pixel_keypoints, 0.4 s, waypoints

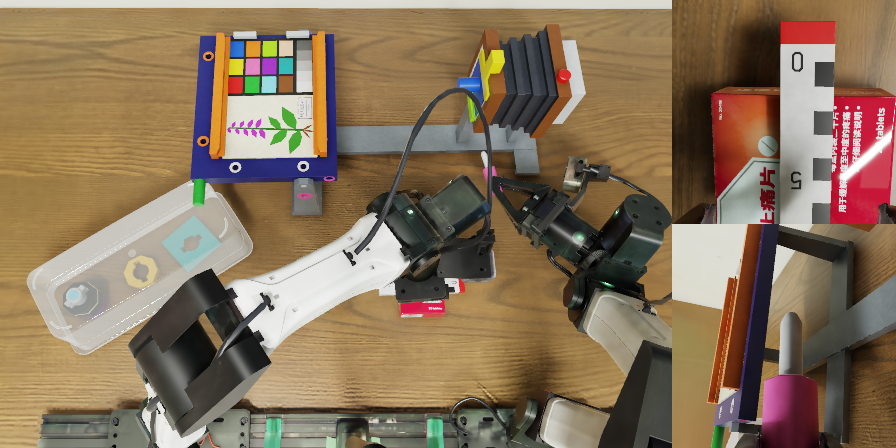R 231 -52 793, -70 -60 39, 32 24 92, 16. L 131 74 817, 28 29 92, 3 95 -31, 46. Camera 890, 1 -33 -94

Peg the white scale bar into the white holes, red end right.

R736522500662441509663449491 L574559539586622533582555535
